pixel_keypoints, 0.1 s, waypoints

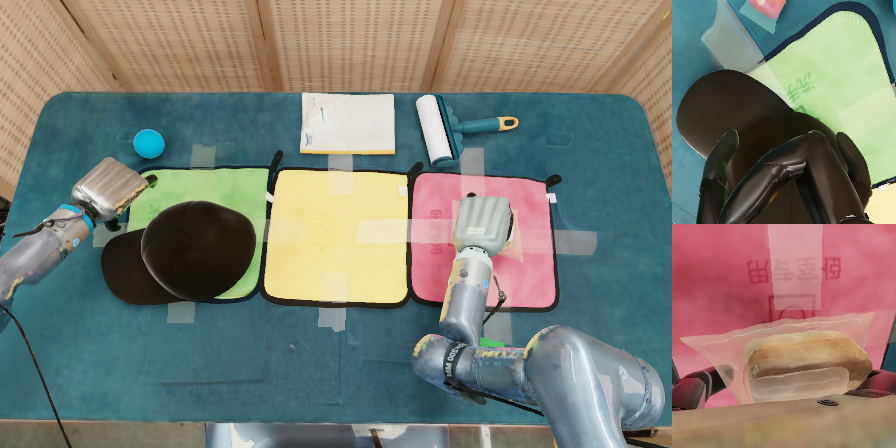R 257 13 808, 16 20 97, 8 -98 19, 77, tips -16 85 128, -26 148 138, -35 86 99, -47 84 79, -64 80 73. L -377 -34 829, 12 44 89, 53 -79 32, 87, tips 35 79 127, 49 153 130, 46 83 83, 57 81 65, 70 83 52. Camera 851, -1 -38 -93

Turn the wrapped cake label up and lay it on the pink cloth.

R649495550646549542648478537t500500500i500500500 L260421503319439504279510502t500500500i500500500
